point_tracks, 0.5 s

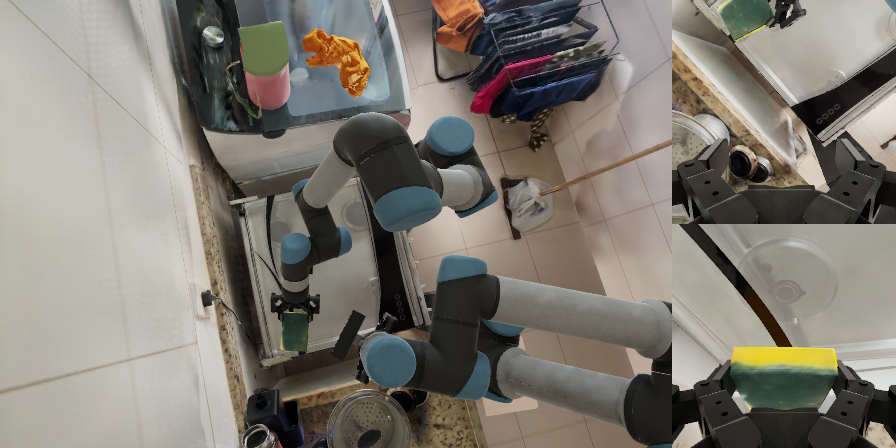R -118 274 1255, -5 77 64, 100 4 3, 72. L 79 262 927, 0 19 98, 47 -87 17, 85. Camera 1273, 0 -19 -98
0: (295.4, 290.4, 1.179)
1: (279.9, 317.3, 1.254)
2: (311.5, 318.4, 1.257)
10: (378.3, 350.9, 0.809)
11: (383.7, 323.3, 0.936)
12: (361.5, 367.8, 0.918)

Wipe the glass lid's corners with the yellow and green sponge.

0: (292.6, 281.6, 1.202)
1: (285.0, 309.4, 1.276)
2: (302.6, 309.5, 1.278)
